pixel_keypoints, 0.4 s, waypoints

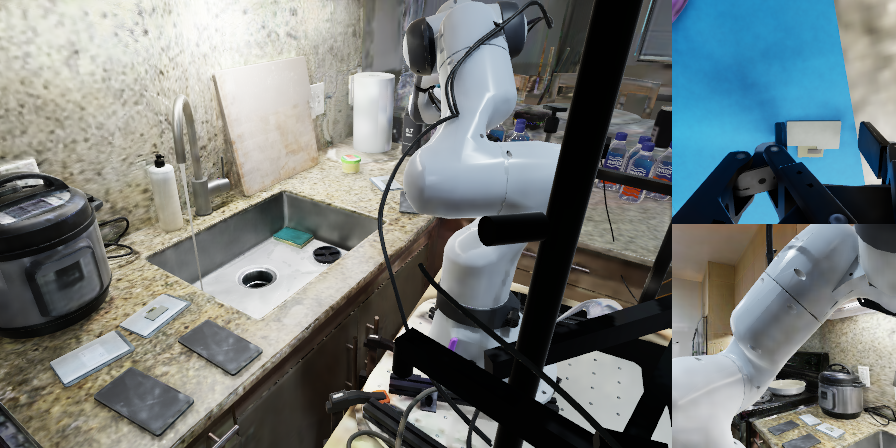R 357 -114 1398, 0 90 44, -75 29 -59, 57. Camera 577, 0 -88 -47

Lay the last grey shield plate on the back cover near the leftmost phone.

R617396504618446503606454508
